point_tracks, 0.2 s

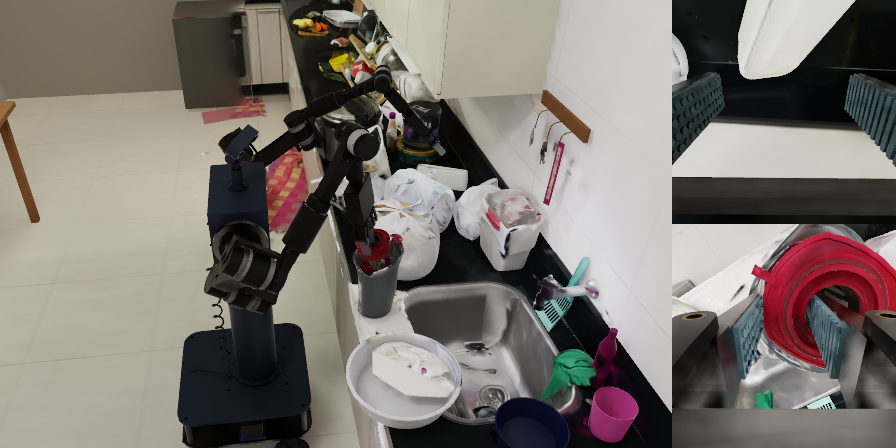R 87 56 1607, 18 76 63, 33 -65 69, 32. L 394 -286 2304, 66 59 47, -14 -52 84, 78. Base. Head -24 33. Camera 1433, 0 -83 -56
0: (361.9, 209.9, 1.532)
1: (366.0, 251.7, 1.589)
2: (371.7, 238.6, 1.625)
10: (421.0, 127.4, 2.248)
11: (436.4, 143.1, 2.345)
12: (443.6, 153.8, 2.262)
base: (0.000, 0.000, 0.000)
head: (-0.417, 0.573)

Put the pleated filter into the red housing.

0: (363.4, 211.1, 1.536)
1: (367.8, 250.4, 1.599)
2: (371.3, 242.5, 1.621)
10: (422.9, 128.2, 2.252)
11: (439.7, 145.2, 2.336)
12: (444.6, 152.8, 2.278)
